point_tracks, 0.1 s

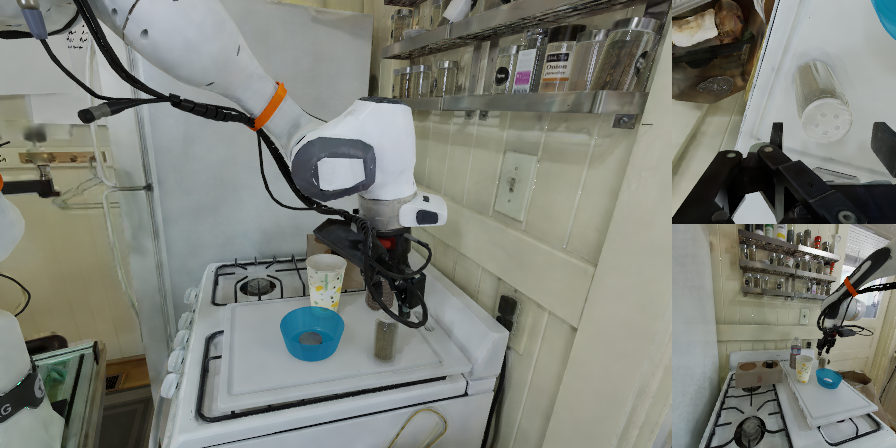R 95 146 601, 10 91 41, -54 -30 79, 66. Camera 504, 4 -94 -33
0: (387.9, 246.8, 0.551)
1: (407.4, 319.4, 0.567)
2: (374.8, 295.3, 0.635)

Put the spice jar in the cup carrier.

0: (387.6, 254.7, 0.558)
1: (407.1, 326.2, 0.574)
2: (374.9, 301.6, 0.642)
